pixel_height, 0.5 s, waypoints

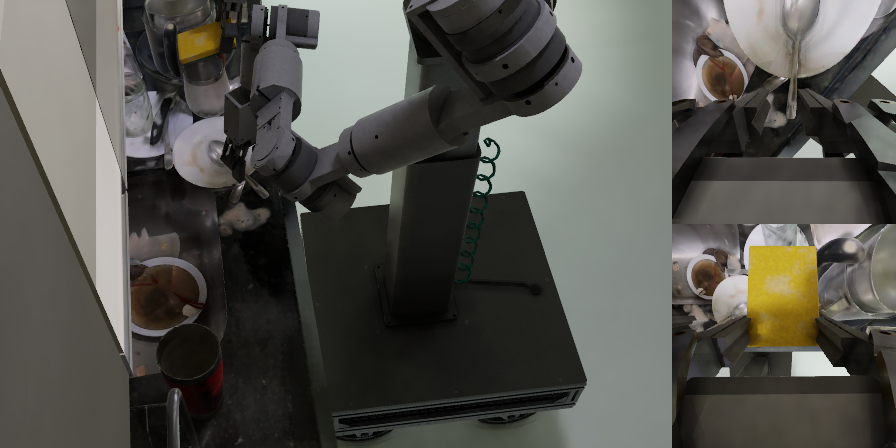R -213 1062 1225, -25 97 -5, -17 1 99, 64. L -164 1195 1008, -13 99 -1, 73 10 67, 32. Base. Camera 1429, 0 81 59, 100 0 0

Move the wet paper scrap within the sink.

R223035367500500500496 L230184240501493499510 B500500500
